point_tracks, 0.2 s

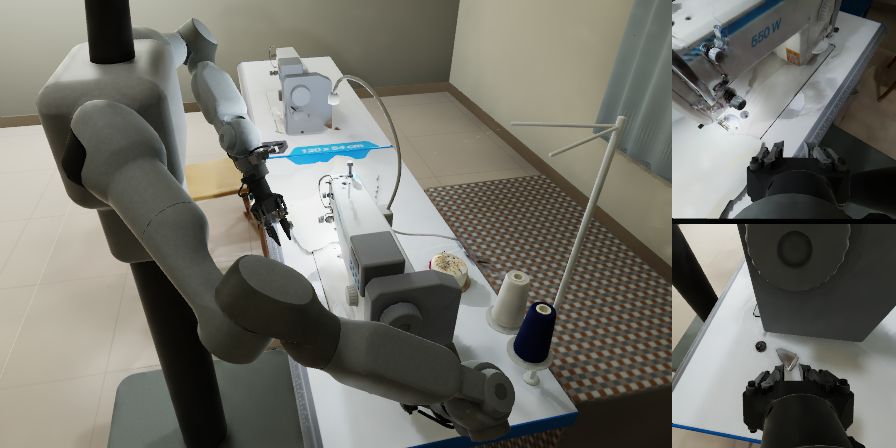R 139 342 992, -23 32 92, 93 -21 30, 26. L -138 40 1309, 40 90 17, -68 42 -61, 36. Camera 857, 0 -82 -57
0: (429.6, 394.9, 0.882)
1: (395.4, 399.0, 0.985)
2: (415.8, 391.8, 0.999)
10: (264.2, 197.8, 1.288)
11: (275.5, 244.0, 1.292)
12: (291.3, 234.7, 1.326)

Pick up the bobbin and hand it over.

0: (425.8, 389.1, 0.874)
1: (389.7, 394.3, 0.977)
2: (414.6, 385.9, 0.993)
10: (264.2, 197.8, 1.288)
11: (275.8, 243.8, 1.292)
12: (291.1, 234.7, 1.326)
